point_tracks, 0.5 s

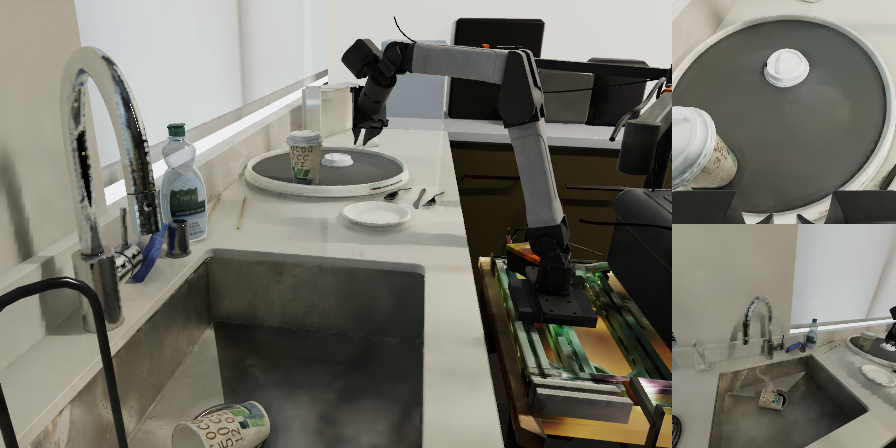R 57 -195 1221, -21 34 92, 98 8 19, 18. Camera 403, 1 -93 -36
0: (374.2, 114.3, 1.111)
1: (352.4, 140.4, 1.218)
2: (368.1, 142.2, 1.225)

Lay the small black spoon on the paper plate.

0: (376.6, 118.0, 1.113)
1: (368.4, 149.0, 1.223)
2: (384.6, 150.9, 1.217)
